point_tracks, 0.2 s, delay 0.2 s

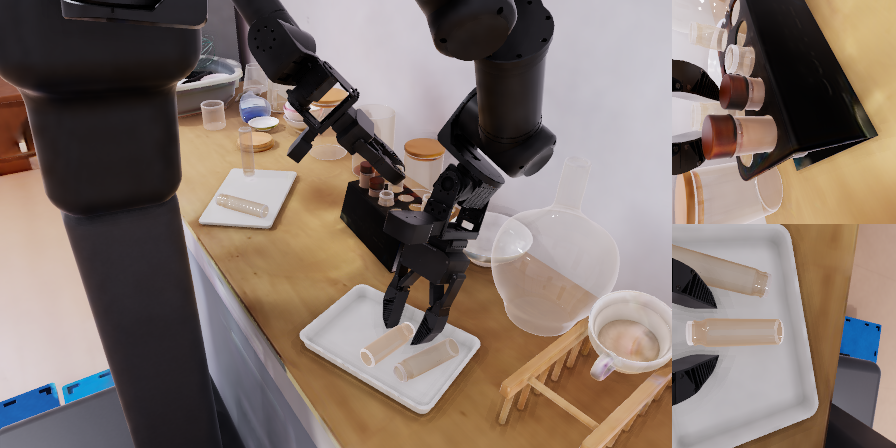R 104 160 803, -32 92 24, -66 -40 64, 45. L 120 -99 1040, 71 63 33, 8 -53 85, 28. Camera 580, 0 -85 -53
0: (434.4, 258.8, 0.774)
1: (422.2, 342.5, 0.782)
2: (389.8, 319.7, 0.824)
10: (355.1, 131.0, 1.001)
11: (397.7, 167.9, 1.060)
12: (398.2, 179.0, 1.019)

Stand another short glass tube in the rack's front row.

0: (434.0, 259.6, 0.774)
1: (413.7, 337.6, 0.793)
2: (396.6, 325.4, 0.815)
10: (355.4, 133.5, 1.003)
11: (397.8, 168.6, 1.069)
12: (398.4, 183.2, 1.015)
